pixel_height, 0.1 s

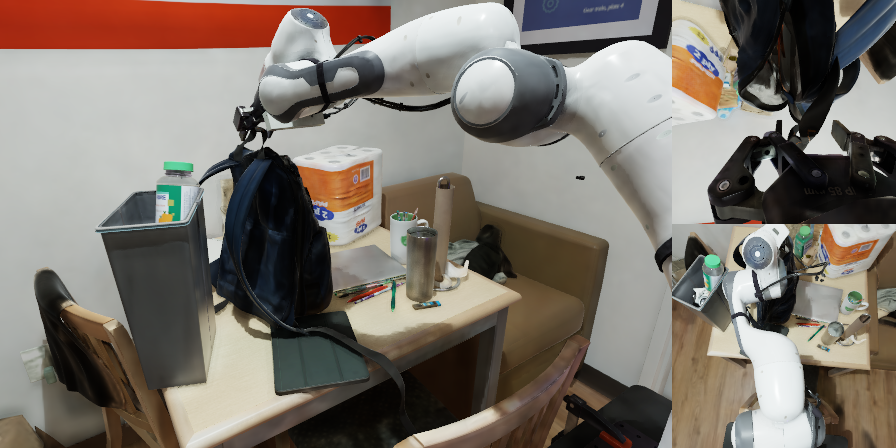R -201 157 1019, -46 69 56, -79 -3 -61, 66. Camera 603, -1 36 93, 100 3 0

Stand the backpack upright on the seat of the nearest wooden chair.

R256135447502503496459
